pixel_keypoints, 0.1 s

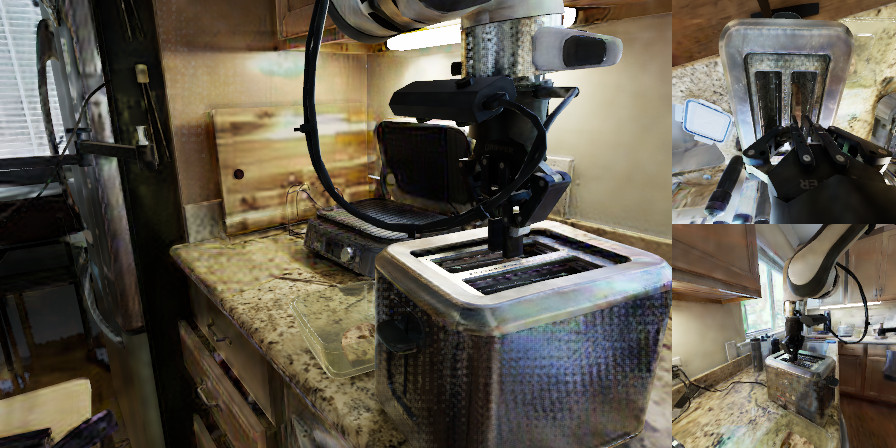R 183 20 456, 11 94 33, -36 -27 89, 18. Camera 361, -3 -95 -30

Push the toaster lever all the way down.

R670356500679530504656516496
